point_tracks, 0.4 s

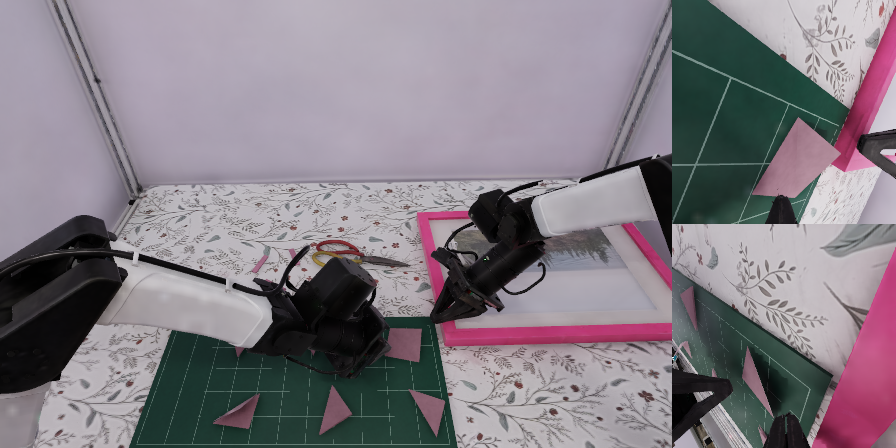R 169 152 740, -65 67 36, 74 44 51, 0. L 77 192 708, 63 32 71, 60 -78 -17, 0. Camera 635, -5 -77 -64
0: (494.3, 270.0, 0.697)
1: (434.3, 313.7, 0.735)
2: (441.8, 317.8, 0.746)
10: (337.7, 333.5, 0.622)
11: (388.8, 340.1, 0.706)
12: (381.0, 349.4, 0.709)

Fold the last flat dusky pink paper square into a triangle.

0: (494.7, 269.2, 0.696)
1: (434.3, 312.5, 0.735)
2: (441.8, 316.5, 0.745)
10: (337.6, 331.5, 0.621)
11: (389.4, 338.2, 0.704)
12: (381.6, 347.5, 0.707)
